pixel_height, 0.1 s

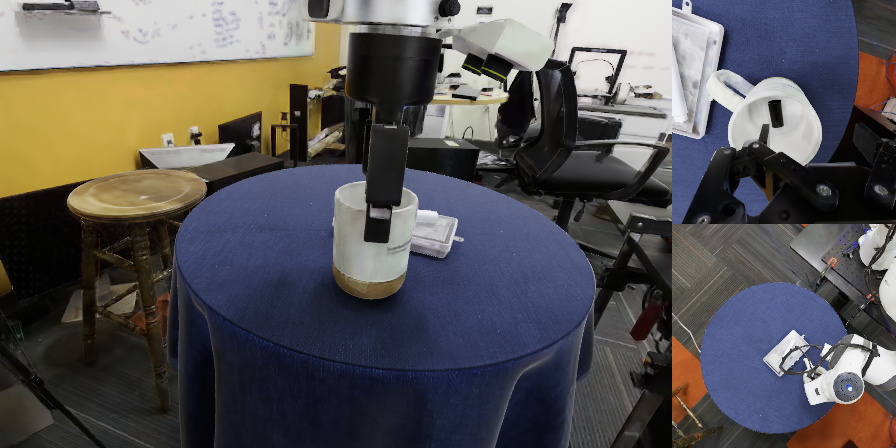R 46 160 334, 0 100 -1, -8 -1 -100, 88. Camera 263, 2 45 90, 100 -4 0

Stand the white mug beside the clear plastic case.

R373221102500500500501
